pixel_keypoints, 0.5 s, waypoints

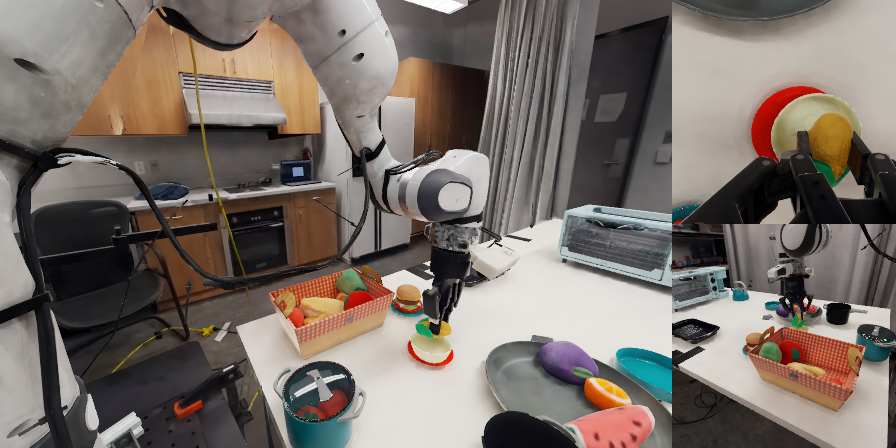R 212 209 564, -8 98 18, -73 7 -68, 31. Camera 440, -3 -96 -26

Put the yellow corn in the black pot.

R651559208643664214637671245
